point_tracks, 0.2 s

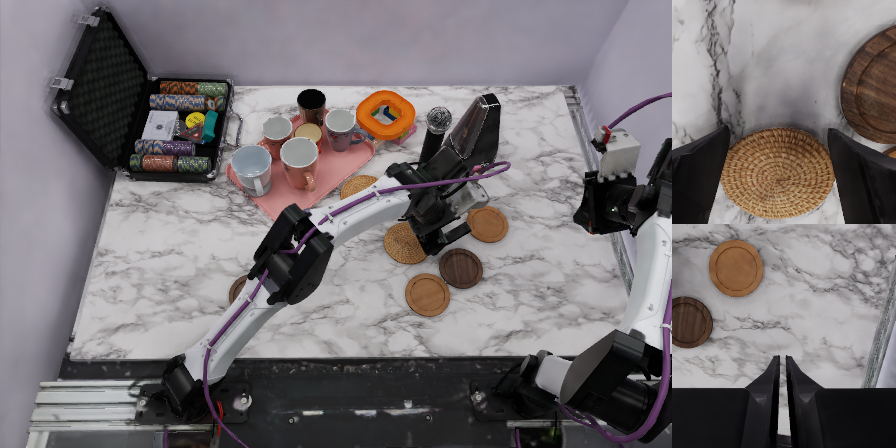R 431 -16 870, -14 -19 97, 98 -18 10, 5. L 198 20 1058, 46 30 84, 34 81 -47, 80. Camera 947, 0 -49 -87
0: (630.2, 228.1, 0.753)
1: (574.7, 216.0, 0.869)
2: (588.0, 213.4, 0.871)
10: (410.1, 215.8, 0.958)
11: (438.9, 253.1, 1.035)
12: (418.8, 214.4, 1.082)

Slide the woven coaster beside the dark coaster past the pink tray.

0: (601.9, 227.0, 0.794)
1: (553.1, 218.6, 0.911)
2: (565.9, 216.3, 0.913)
10: (408.5, 219.2, 0.967)
11: (437.8, 256.6, 1.042)
12: (419.1, 217.0, 1.090)
